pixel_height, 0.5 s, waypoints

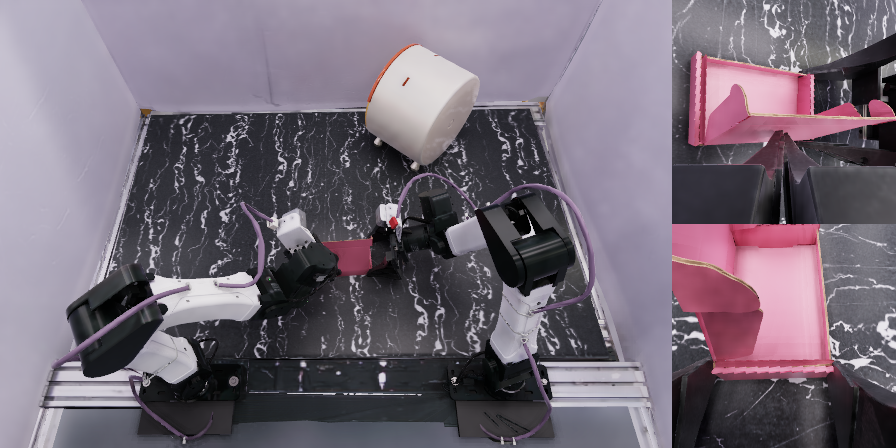R 69 940 475, -95 32 -3, -3 2 100, 81. L -16 871 437, 27 50 82, 83 -56 7, 0. Camera 966, -1 86 51, 100 1 0

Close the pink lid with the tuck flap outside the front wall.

R370255026501499501498 L336248090486514499500
